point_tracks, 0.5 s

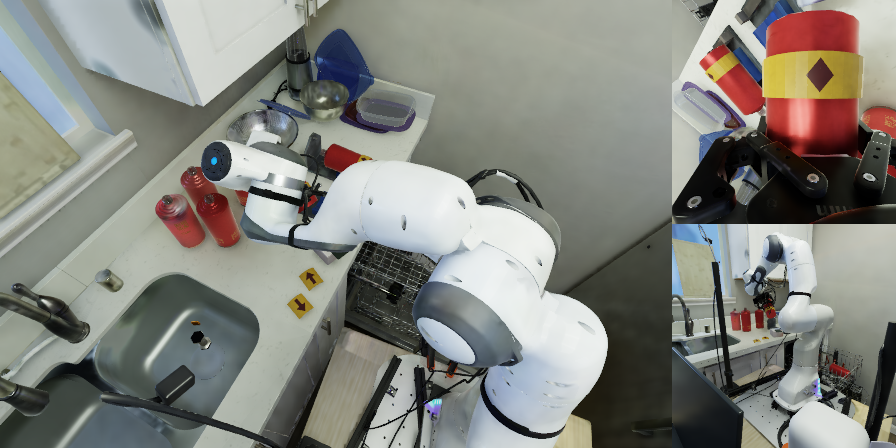R -127 -117 899, 23 -3 97, -84 50 21, 82. Camera 878, 0 -56 -83
0: (270.4, 175.9, 0.782)
1: (304.3, 170.6, 0.888)
2: (274.0, 190.6, 0.909)

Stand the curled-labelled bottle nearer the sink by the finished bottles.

0: (258.5, 197.7, 0.788)
1: (290.6, 182.7, 0.886)
2: (264.6, 190.2, 0.910)
